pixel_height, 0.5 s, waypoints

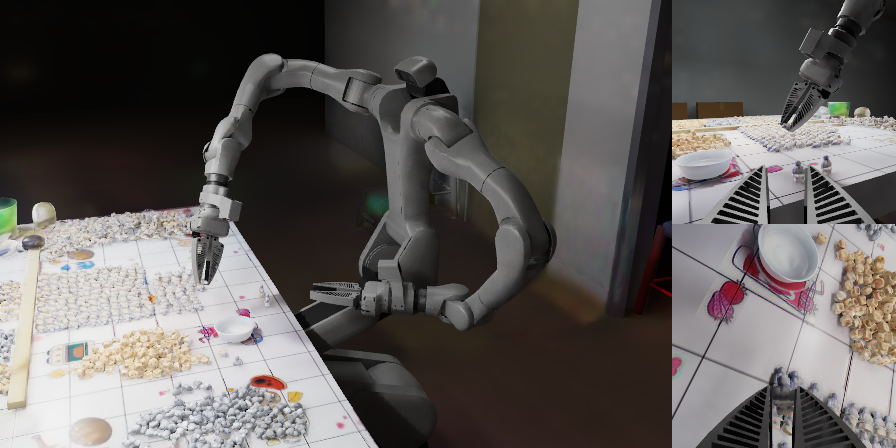R -338 735 1609, -12 85 -51, -69 -44 -58, 20. L -46 746 1557, -99 -2 15, 15 0 99, 32. Base. Camera 805, 0 34 94, 100 0 0

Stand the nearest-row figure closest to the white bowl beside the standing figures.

R207276069454537491499 L317291059500499500501 B499499500
